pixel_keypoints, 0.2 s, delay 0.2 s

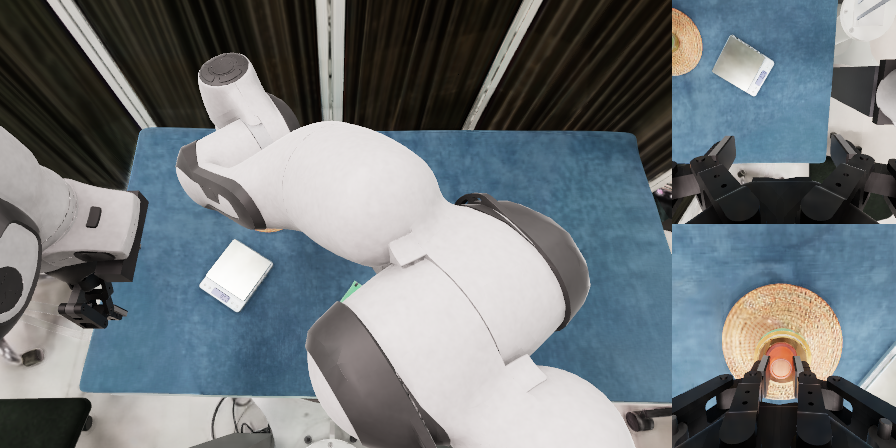R -150 -84 871, 1 39 92, 2 92 -39, 20. L -279 72 556, 1 42 91, 0 91 -42, 85. Camera 851, 0 -38 -92

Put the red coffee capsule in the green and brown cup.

R417393499430414508428466490
